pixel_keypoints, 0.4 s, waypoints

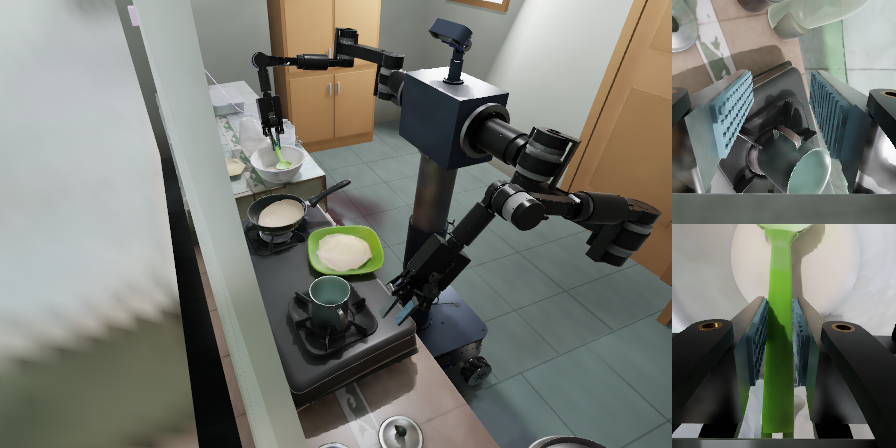R -259 -335 1697, 12 93 34, -91 25 -34, 15. L 128 204 888, -58 76 29, -80 -44 -42, 39. Camera 1057, 0 -80 -59

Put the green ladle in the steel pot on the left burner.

R434313490441355462437356464 L591578498546628497568643500
